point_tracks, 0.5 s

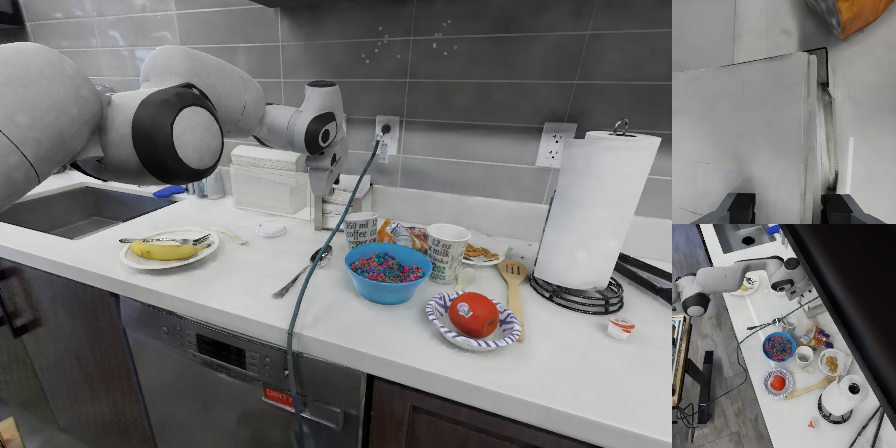R -8 -106 948, 9 73 68, -31 66 -68, 35. Camera 400, 1 -92 -38
0: (328.9, 148.1, 0.867)
1: (336.3, 180.3, 0.967)
2: (330.0, 191.9, 0.929)

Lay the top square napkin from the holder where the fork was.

0: (327.7, 147.5, 0.866)
1: (334.8, 181.5, 0.960)
2: (330.2, 189.9, 0.933)
